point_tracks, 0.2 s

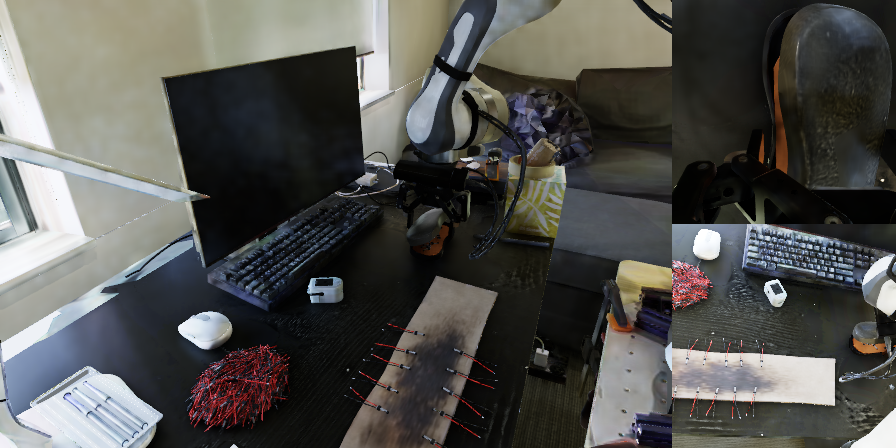R 202 17 1005, -1 89 45, -90 -20 39, 85. Camera 497, -5 -90 -44
0: (435.5, 179.7, 0.950)
1: (454.1, 237.0, 0.984)
2: (406.4, 226.7, 1.025)

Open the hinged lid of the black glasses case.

0: (444.0, 177.9, 0.938)
1: (453.0, 236.4, 0.982)
2: (408.4, 221.3, 1.014)
